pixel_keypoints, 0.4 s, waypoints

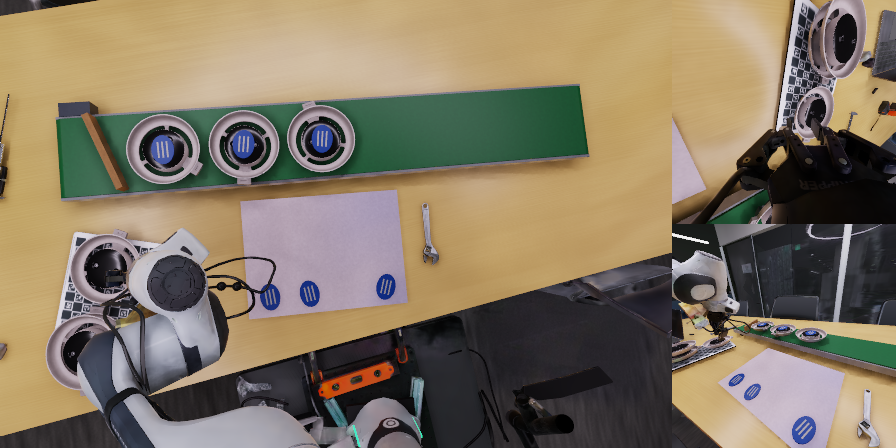R -385 103 755, -55 9 83, -84 -2 -55, 40. Camera 893, 9 -6 -99

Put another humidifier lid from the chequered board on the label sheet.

R314571573321565562293567569
